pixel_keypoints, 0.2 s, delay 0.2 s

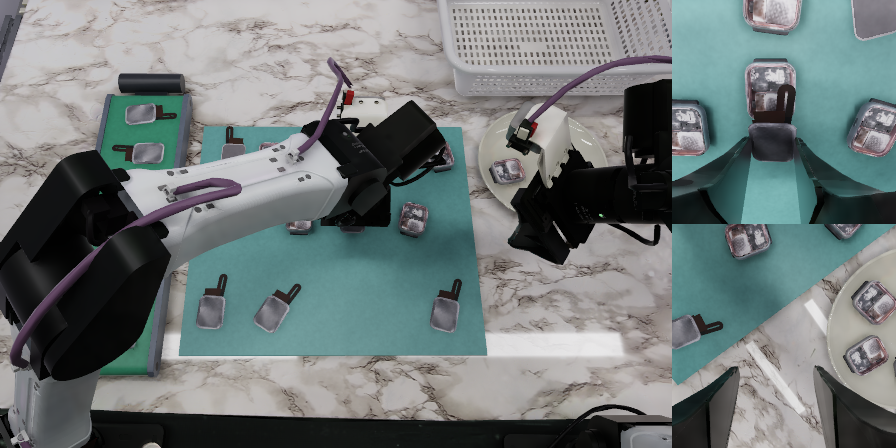R 232 -7 652, -53 -1 85, 57 -75 35, 59. L 23 -20 734, 0 -9 100, 100 1 0, 34. Camera 704, 1 -40 -92

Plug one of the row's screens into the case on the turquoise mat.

R785492500673530499703455501 L519489505531482505500482505
